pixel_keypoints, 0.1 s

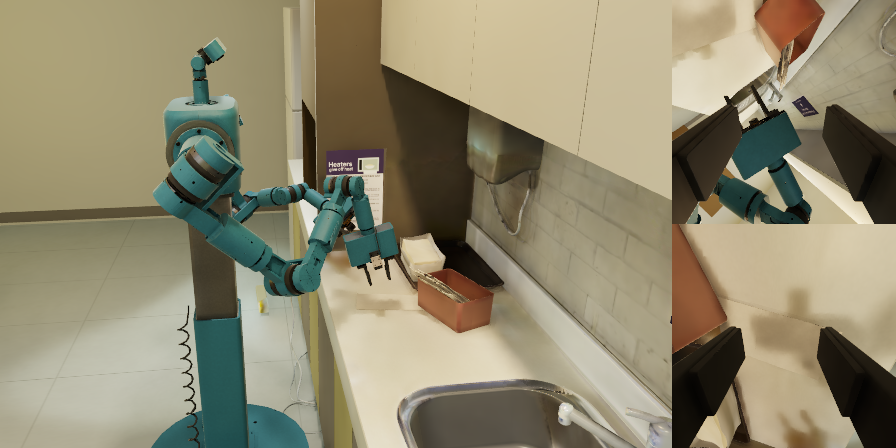R 125 157 1804, 23 87 43, -96 28 -6, 50. L 76 20 1964, 64 46 -62, 66 -74 14, 54. Camera 884, 0 -94 -34

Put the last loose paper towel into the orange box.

R532529508553577506527587506 L498482504528496504515519505
